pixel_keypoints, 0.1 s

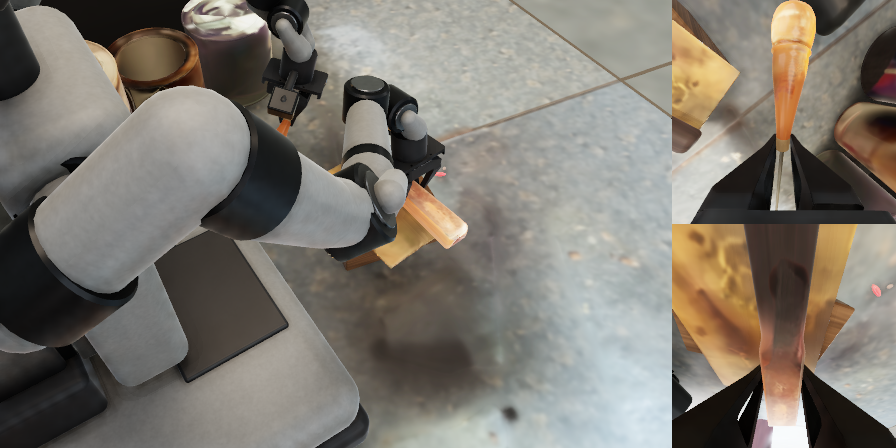R 124 -53 1077, 9 69 71, 80 -48 36, 38. L -86 -188 1126, -21 68 70, -96 -28 -1, 16. Camera 947, -1 -60 -80

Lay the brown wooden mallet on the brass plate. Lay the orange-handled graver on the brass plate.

R568365508564451515572443502 L465254497449340497460344497
